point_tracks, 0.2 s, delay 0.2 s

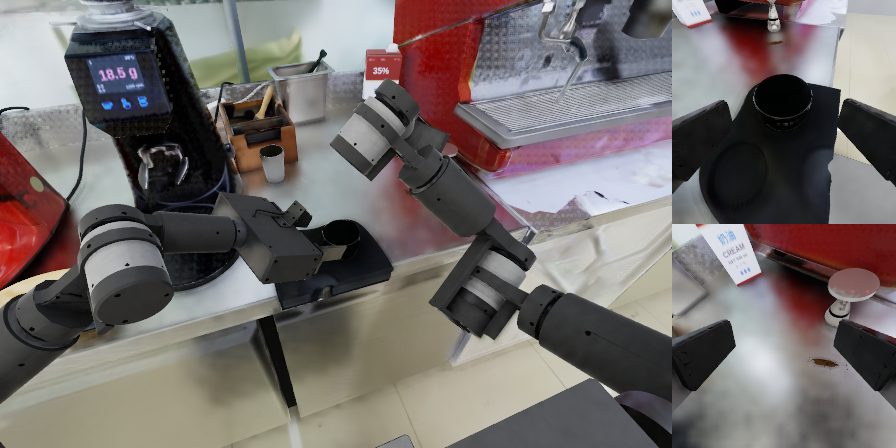R 136 -166 675, 21 -7 98, 89 43 -16, 86. L -27 20 548, 64 4 77, 63 54 -56, 86. Base. Head -20 44. Camera 468, 0 -72 -69
0: (399.4, 133.3, 0.558)
1: (377.5, 135.5, 0.683)
2: (423.6, 155.2, 0.667)
10: (262.8, 234.7, 0.457)
11: (339.6, 254.4, 0.519)
12: (302.4, 219.4, 0.578)
base: (0.000, 0.000, 0.000)
head: (-0.345, 0.767)

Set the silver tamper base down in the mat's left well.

0: (411.3, 136.2, 0.590)
1: (411.0, 130.5, 0.710)
2: (455.1, 148.7, 0.664)
10: (262.7, 234.8, 0.457)
11: (339.6, 254.4, 0.519)
12: (302.5, 219.4, 0.578)
